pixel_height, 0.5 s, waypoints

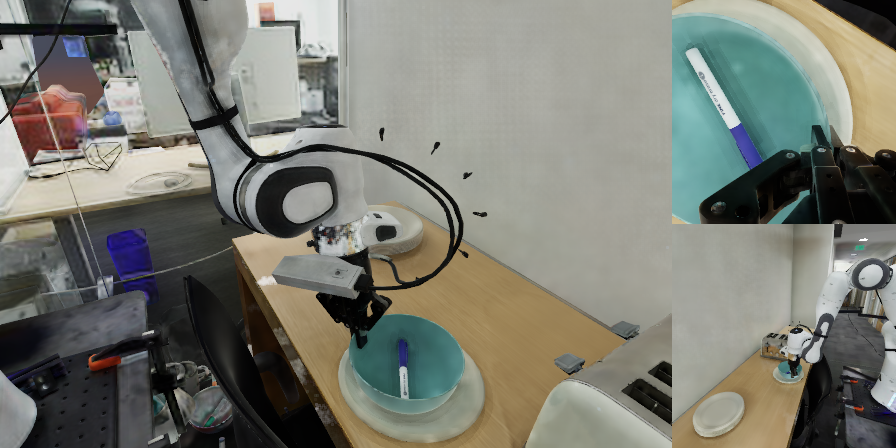R 32 460 487, 15 98 -13, -82 20 54, 5. Camera 514, -1 46 89, 100 1 0

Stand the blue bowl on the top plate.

R366338051502499500496
